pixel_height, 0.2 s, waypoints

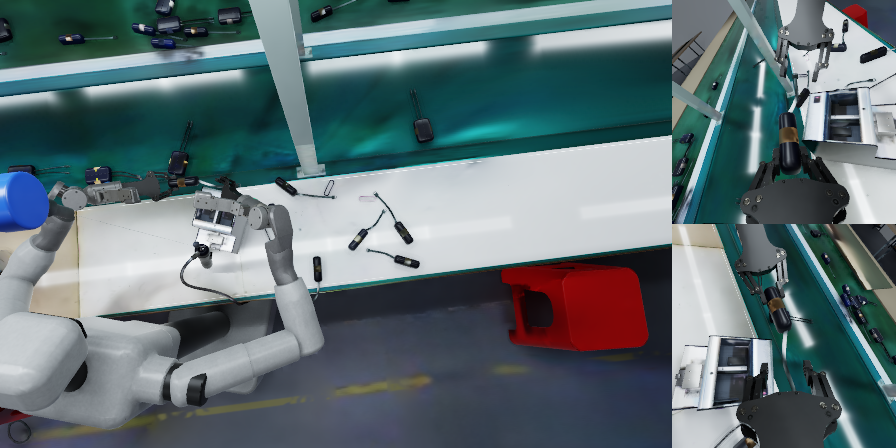R -349 1158 273, -68 59 43, 23 -39 89, 50. L -487 1177 298, 86 43 27, 9 39 -92, 28. Camera 1412, 0 99 15, 100 0 0

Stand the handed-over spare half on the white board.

R239201248494522505501 L162184215494475495472
